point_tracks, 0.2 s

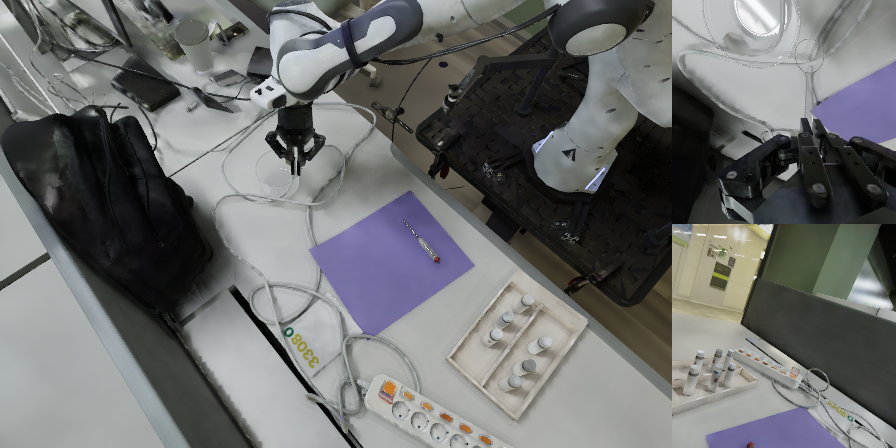R -90 -124 970, -4 78 63, 100 8 -4, 10. Camera 983, -1 -46 -89
0: (295.2, 119.7, 0.895)
1: (289.8, 168.6, 0.971)
2: (302.8, 169.6, 0.970)

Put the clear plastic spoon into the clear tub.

0: (278.0, 112.5, 0.905)
1: (275.3, 162.7, 0.977)
2: (284.1, 163.5, 0.975)
